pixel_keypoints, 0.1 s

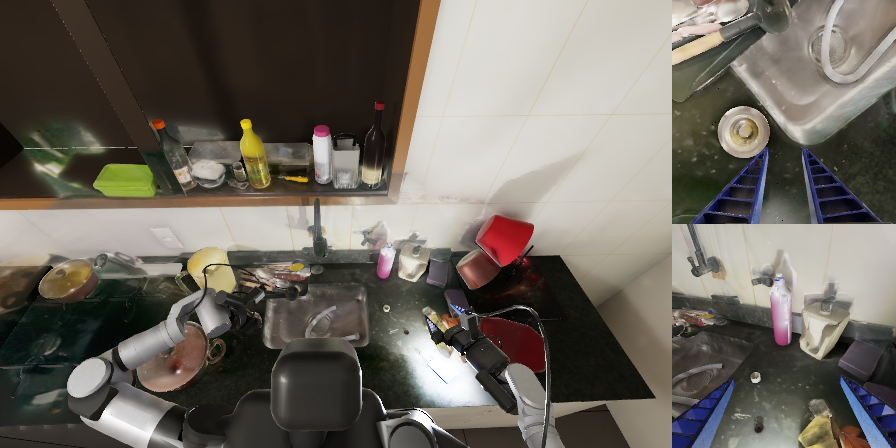R 344 289 953, -40 -48 78, 91 -29 29, 103. L -281 350 1019, 23 38 90, 81 44 -39, 35. Camera 1107, 0 -67 -75

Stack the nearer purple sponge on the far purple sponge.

L380654458409662462396647466
